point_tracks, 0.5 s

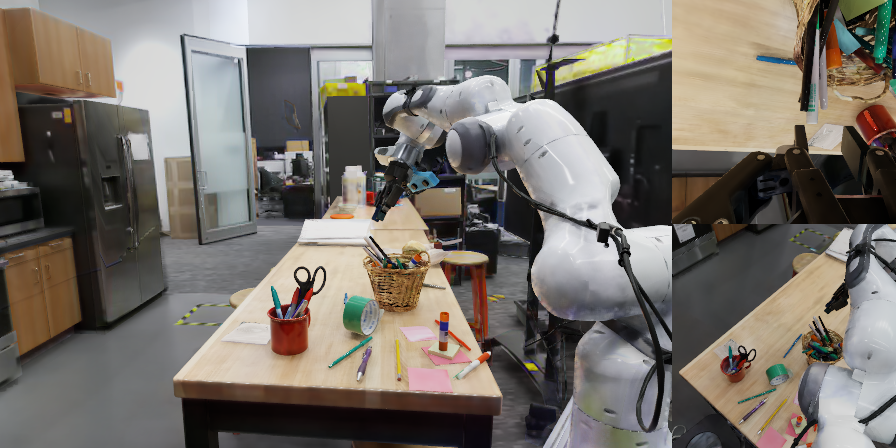R 119 -20 1200, -42 89 -19, 29 -6 -96, 28. Camera 421, -1 -98 -18
0: (395.6, 179.5, 1.222)
1: (375.4, 217.4, 1.223)
2: (382.0, 216.1, 1.177)

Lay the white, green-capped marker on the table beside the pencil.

0: (393.1, 177.1, 1.221)
1: (372.1, 214.6, 1.220)
2: (378.9, 213.2, 1.175)
